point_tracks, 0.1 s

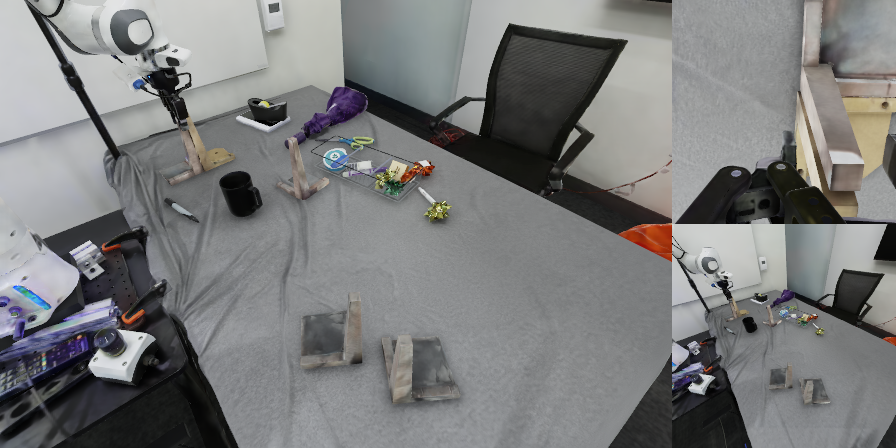R -460 -296 1012, 3 71 70, -65 -52 56, 56. Camera 611, -6 -73 -68
0: (165.0, 83.1, 0.928)
1: (185.4, 128.5, 0.991)
2: (175.3, 119.3, 1.033)

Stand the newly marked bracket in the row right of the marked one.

0: (165.0, 83.1, 0.928)
1: (185.3, 128.1, 0.992)
2: (175.6, 119.3, 1.032)
